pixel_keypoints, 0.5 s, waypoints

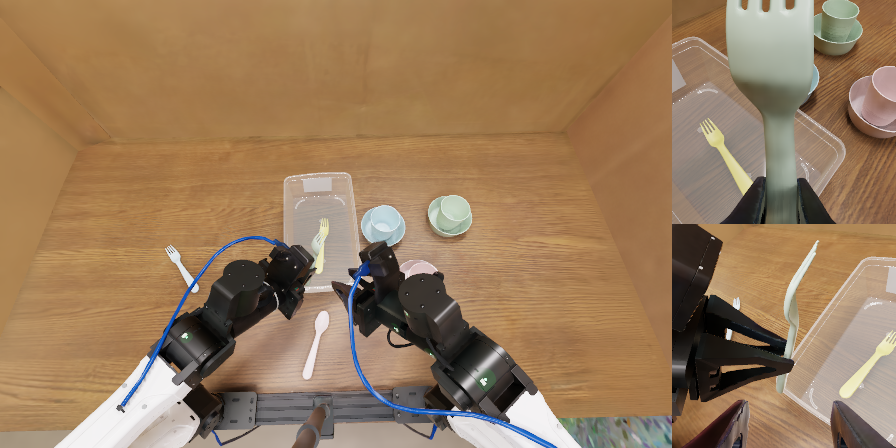R 17 99 546, -68 -29 67, 72 -44 54, 40. L -54 89 615, 60 -32 73, 72 62 -32, 15. Camera 814, -1 -43 -90

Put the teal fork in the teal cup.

R565633501497596503519572499 L426625520479586515472576507
